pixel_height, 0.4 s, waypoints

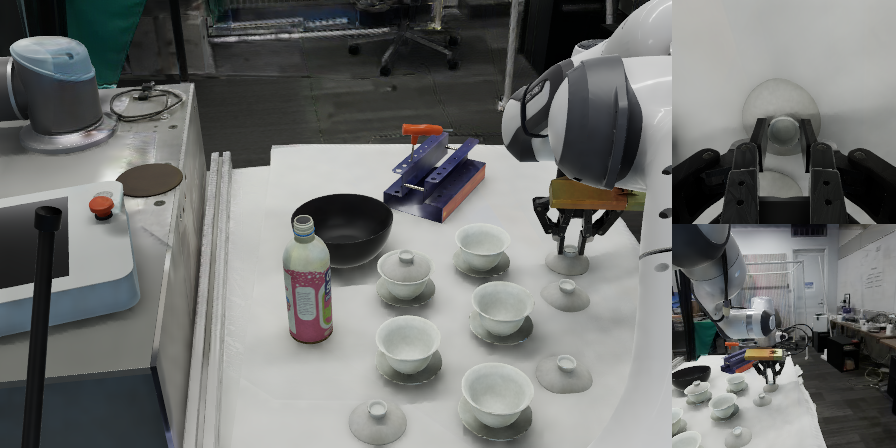R 355 696 971, 3 100 5, 99 -2 -13, 25. Camera 732, -2 55 83, 100 4 0

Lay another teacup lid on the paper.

R571245036502500502475
